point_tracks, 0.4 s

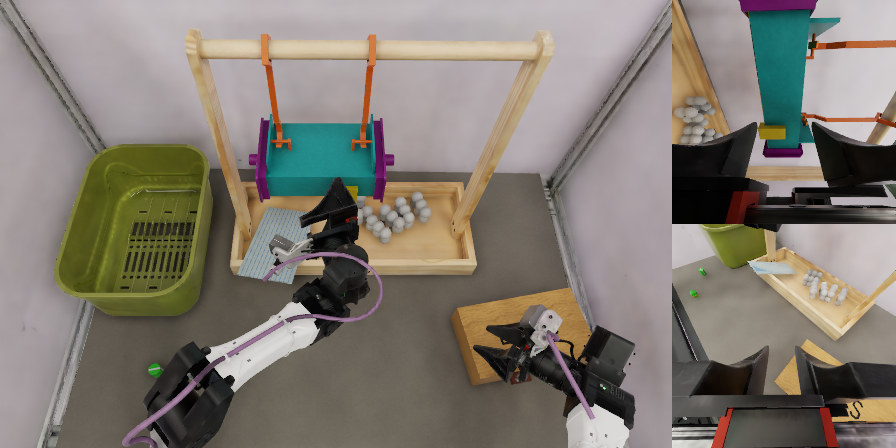R 274 208 866, -74 -40 53, 64 -66 40, 42. L -1 -48 897, -34 -81 47, 0 -50 -86, 87. Camera 1050, 1 -50 -86
0: (551.9, 376.8, 0.802)
1: (477.8, 351.9, 0.853)
2: (495.5, 326.1, 0.878)
10: (358.4, 252.3, 0.840)
11: (335.4, 182.1, 0.851)
12: (335.3, 213.5, 0.943)

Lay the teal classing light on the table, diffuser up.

0: (551.9, 376.8, 0.802)
1: (477.6, 352.3, 0.853)
2: (495.7, 325.8, 0.878)
10: (348.9, 230.8, 0.868)
11: (327.3, 162.9, 0.878)
12: (327.3, 195.6, 0.971)
